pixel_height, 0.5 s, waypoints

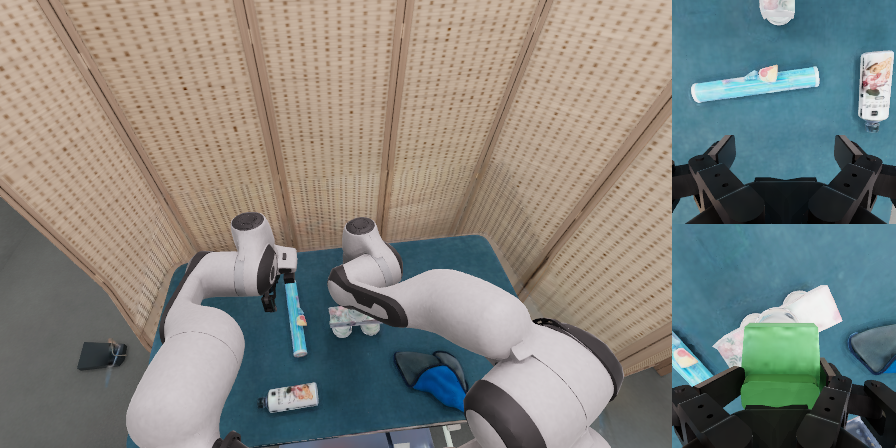R 44 900 495, 1 100 -2, 92 -2 -38, 62. L -205 835 467, 0 100 1, 8 1 -100, 85. Camera 1141, -2 75 66, 100 3 0

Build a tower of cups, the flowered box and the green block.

R357297236503501501486 L274295306499499499500
